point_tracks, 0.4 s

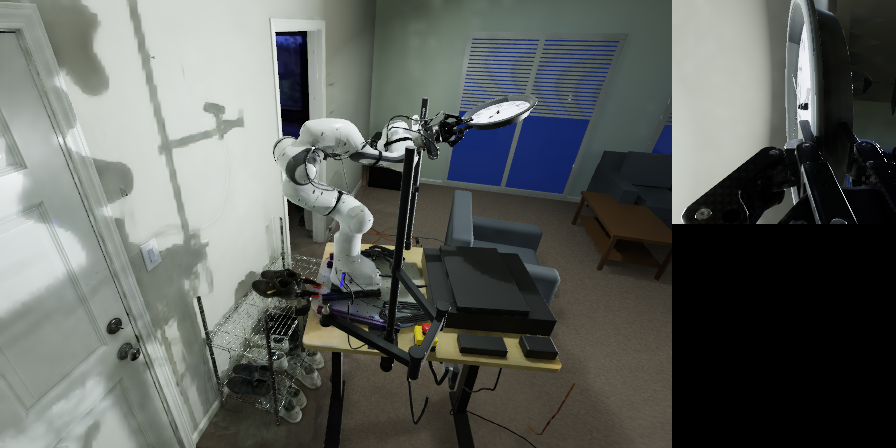R 497 -374 1280, 94 -27 -20, 34 81 48, 21. Camera 1012, 1 -87 -50
0: (437.5, 133.7, 1.305)
1: (469.0, 117.9, 1.271)
2: (470.7, 128.3, 1.290)

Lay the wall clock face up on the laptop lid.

0: (441.0, 145.4, 1.326)
1: (473.5, 135.9, 1.297)
2: (473.8, 141.0, 1.307)
